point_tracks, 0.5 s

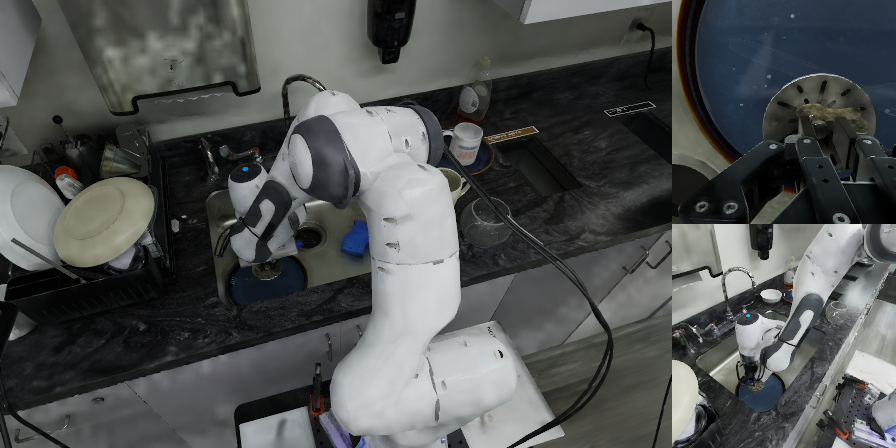R -190 112 1166, 0 65 76, -96 22 -18, 21. Camera 868, 0 -65 -76
0: (259.8, 237.7, 1.075)
1: (273.5, 263.5, 1.170)
2: (258.4, 267.1, 1.163)

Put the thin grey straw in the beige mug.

0: (256.4, 227.0, 1.036)
1: (272.3, 253.9, 1.133)
2: (252.8, 258.6, 1.123)
